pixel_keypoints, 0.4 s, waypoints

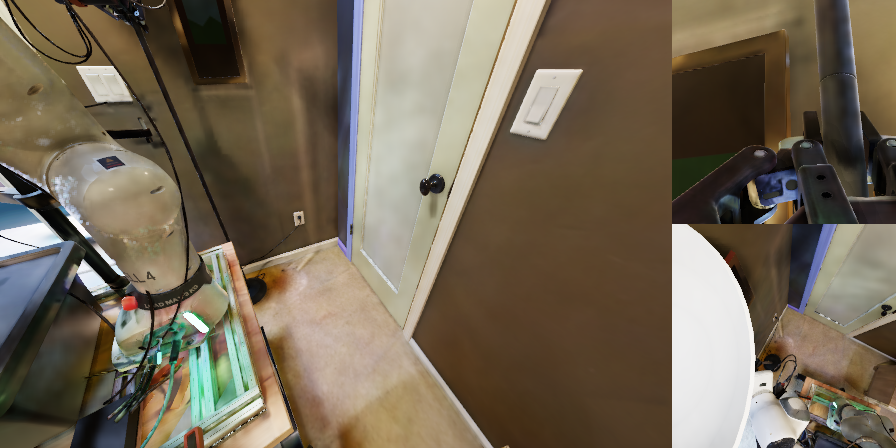R -611 -617 667, -4 6 100, -100 4 -4, 17. Camera 1221, -1 -80 -59

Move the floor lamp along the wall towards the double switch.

R262138490307200491301199492
